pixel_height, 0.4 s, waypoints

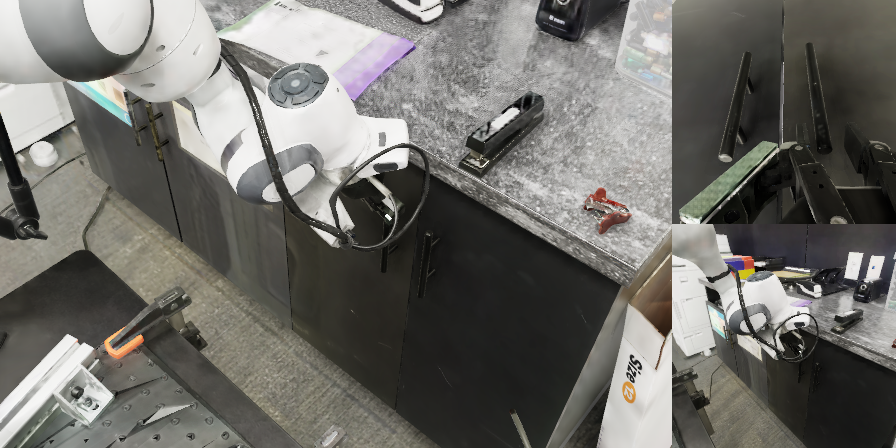R 73 803 772, 33 90 28, -64 0 77, 34. Camera 1052, 0 73 68, 100 0 0

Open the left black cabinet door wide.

R387215234500500500500
